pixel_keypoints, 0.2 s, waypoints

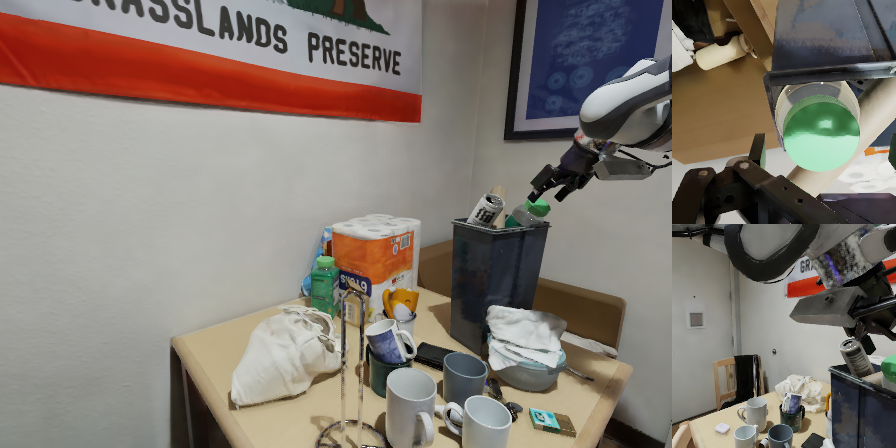R 535 -60 838, -20 69 70, -95 5 -31, 88. Camera 526, 1 -98 -20

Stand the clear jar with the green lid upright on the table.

R735413513719468511687470512
